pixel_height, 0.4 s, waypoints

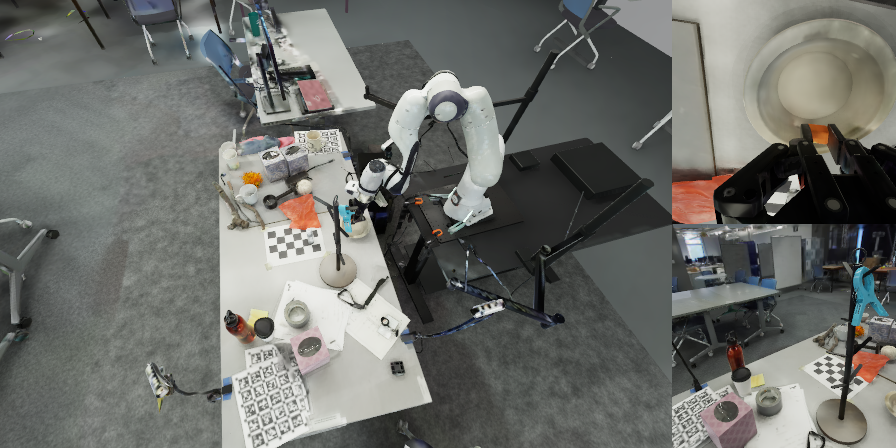R 78 1224 837, -26 96 -10, 37 0 -93, 20. Camera 1298, 0 83 55, 100 0 0

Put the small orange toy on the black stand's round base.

R348247073497550500480
